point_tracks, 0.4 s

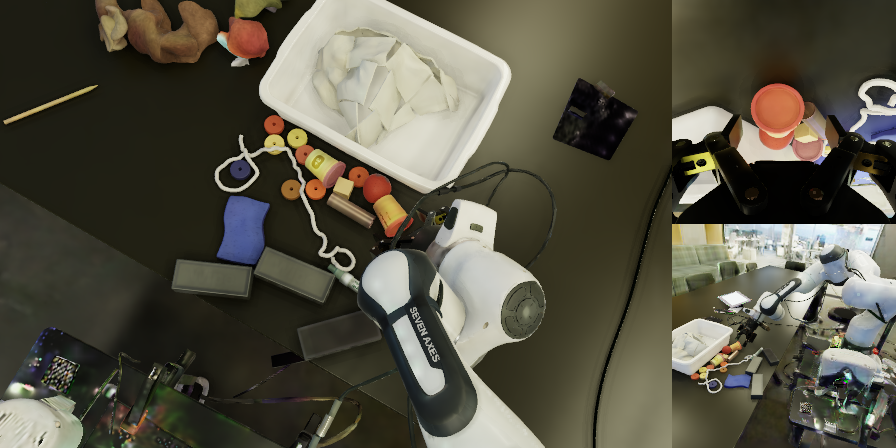R 103 4 1024, -33 -28 90, -86 48 -17, 80. Camera 1029, 0 -29 -96
0: (433.2, 249.5, 0.917)
1: (423.9, 211.6, 1.033)
2: (372.6, 241.2, 1.016)

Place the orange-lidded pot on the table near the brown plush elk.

0: (431.1, 248.9, 0.935)
1: (425.0, 212.0, 1.052)
2: (373.7, 240.1, 1.038)
